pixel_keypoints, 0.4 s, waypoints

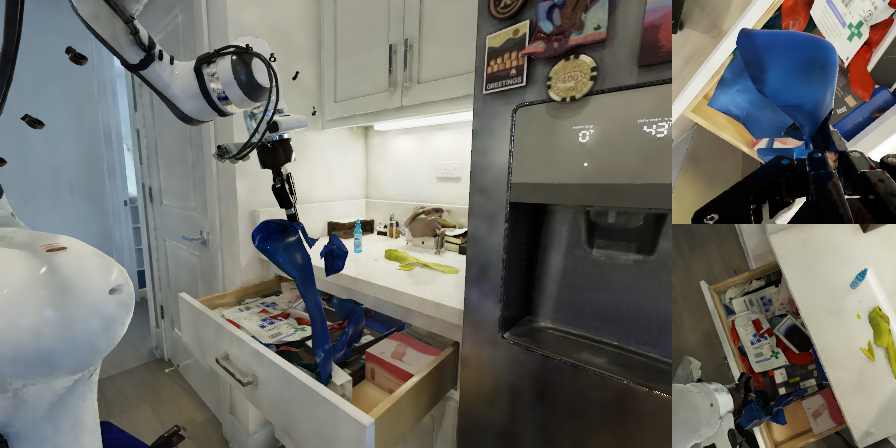R -92 -12 695, 22 95 24, 2 -24 97, 9. Camera 293, 0 -99 -16

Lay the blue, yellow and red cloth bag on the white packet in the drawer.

R407459676419529679421526663
